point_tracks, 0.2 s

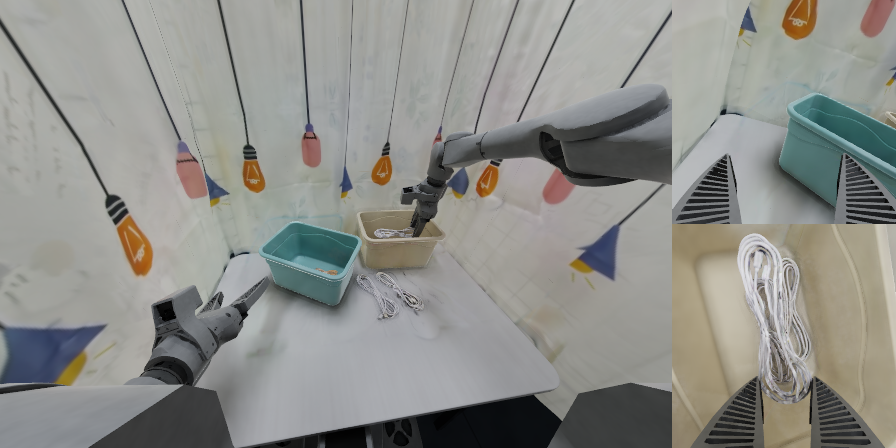R 328 30 815, -1 71 70, 15 -70 70, 57. L -242 168 506, -2 -19 98, 95 -32 -4, 119. Base. Camera 591, 1 -84 -54
0: (423.1, 209.4, 0.730)
1: (415.1, 238.0, 0.788)
2: (412.6, 224.8, 0.842)
10: (216.5, 319.5, 0.388)
11: (268.1, 280.2, 0.503)
12: (218.8, 296.5, 0.509)
base: (0.000, 0.000, 0.000)

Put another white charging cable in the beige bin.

0: (419.6, 219.0, 0.759)
1: (412.7, 247.6, 0.809)
2: (409.9, 231.9, 0.875)
